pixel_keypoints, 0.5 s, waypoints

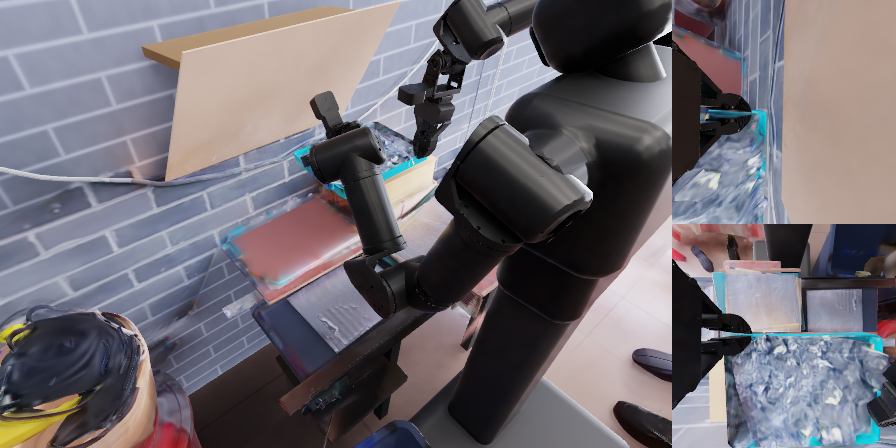R 222 -183 1070, -12 80 59, -61 -53 59, 3. L -73 -162 1045, -50 0 87, 79 -41 46, 3. Camera 815, 0 -74 -68

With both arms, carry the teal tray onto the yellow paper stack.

R610319532600385534596381530 L510383527491392524486394528
